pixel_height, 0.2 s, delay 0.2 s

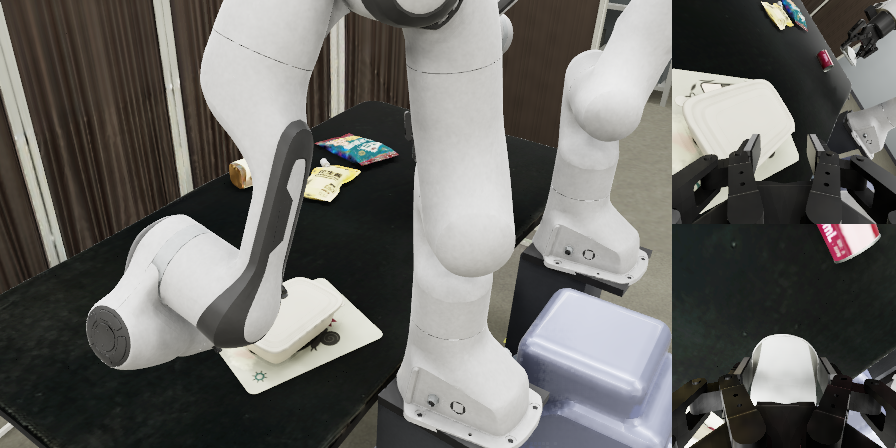R 205 633 1296, -6 95 -29, 100 6 -1, 59. L -107 638 805, 43 47 77, 71 -70 3, 43. Camera 781, 0 53 85, 100 0 0

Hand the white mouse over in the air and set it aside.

R402180147493527501460 L287266173497530537516
